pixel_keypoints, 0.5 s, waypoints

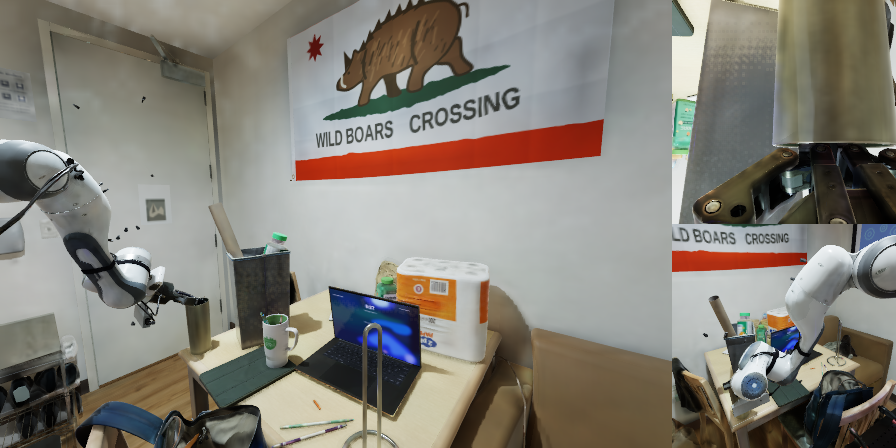R -507 291 1002, 61 42 67, -72 -5 69, 7. Camera 582, -2 -99 -12

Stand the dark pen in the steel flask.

R332601501367614497364610505
